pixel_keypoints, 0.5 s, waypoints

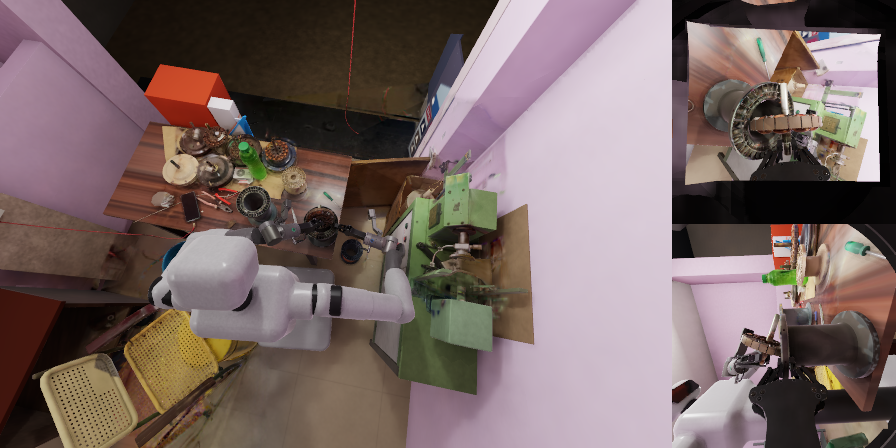R 2 10 1133, -93 -35 10, -1 30 95, 12. L -68 4 1076, 64 -13 75, 59 -55 -60, 16. Camera 1241, 1 -30 -95

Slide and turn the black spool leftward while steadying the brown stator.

R524518499500504505499505493 L464506502485498507482502497
